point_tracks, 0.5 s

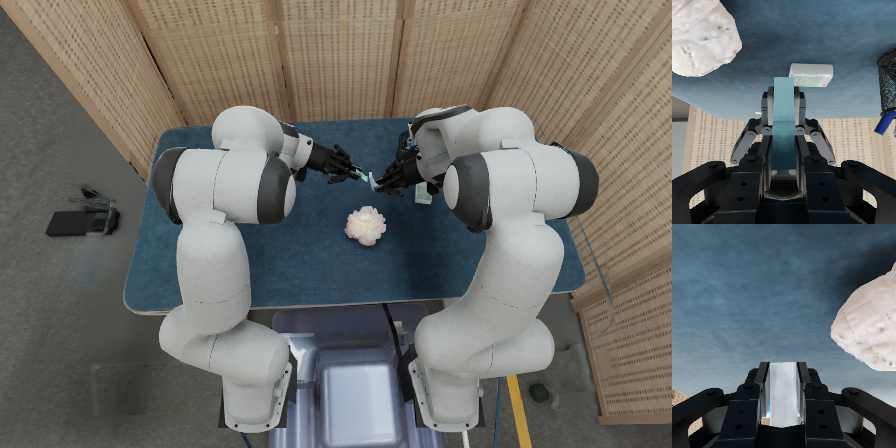R 136 -120 1205, -73 25 64, -10 88 -46, 18. L 56 -154 1158, 89 28 36, 9 -88 47, 16. Camera 1126, -2 -46 -89
0: (413.6, 171.7, 1.129)
1: (380.6, 179.7, 1.214)
2: (380.0, 190.1, 1.196)
10: (318.2, 157.9, 1.115)
11: (355.3, 166.9, 1.167)
12: (354.5, 176.9, 1.150)

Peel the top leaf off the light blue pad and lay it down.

0: (413.6, 171.6, 1.129)
1: (380.5, 182.1, 1.210)
2: (380.2, 187.6, 1.201)
10: (317.4, 158.5, 1.119)
11: (355.0, 166.8, 1.168)
12: (354.1, 176.8, 1.151)
